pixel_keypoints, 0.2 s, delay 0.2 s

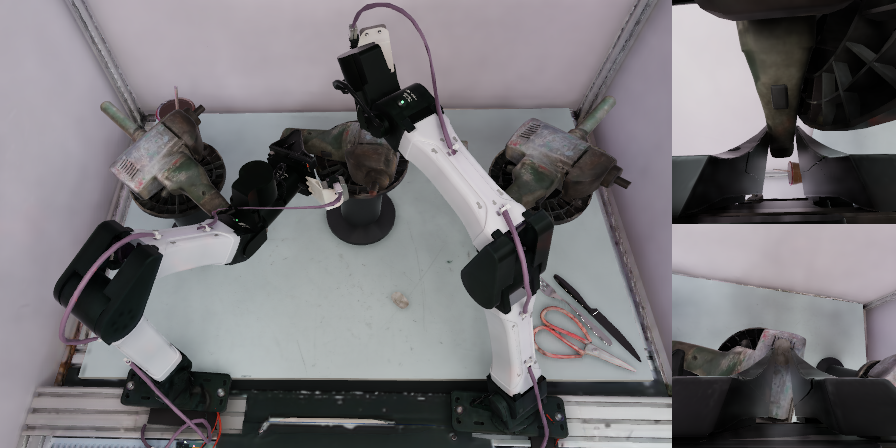R 82 -212 902, 9 -44 89, 98 -15 -17, 24. L -69 -156 955, 53 -70 48, 15 63 76, 39. Camera 967, -4 -52 -85

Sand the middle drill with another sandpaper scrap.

R544373500538347498548345503 L428441500466386485464374516
